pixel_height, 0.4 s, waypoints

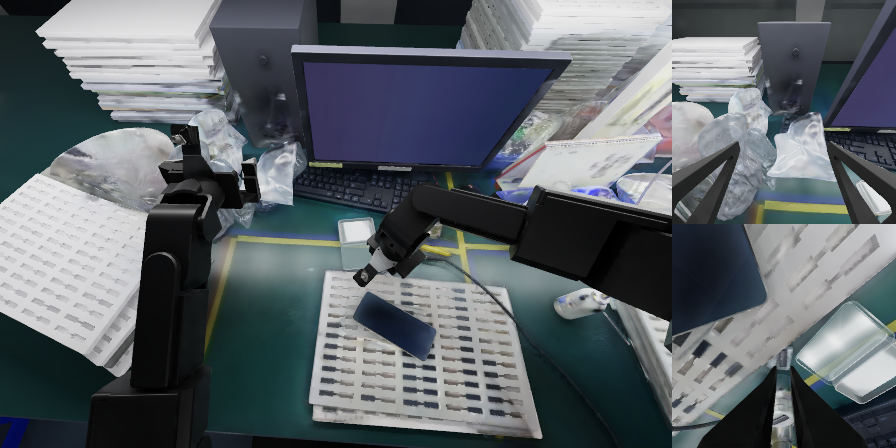R 114 573 221, -1 100 0, -66 -1 75, 16. L -201 368 336, 3 33 94, 100 0 -3, 99. Base. Camera 606, 0 87 50, 100 1 0

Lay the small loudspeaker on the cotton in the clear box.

R387267020500500500501 L226164238500500500500 B500500500
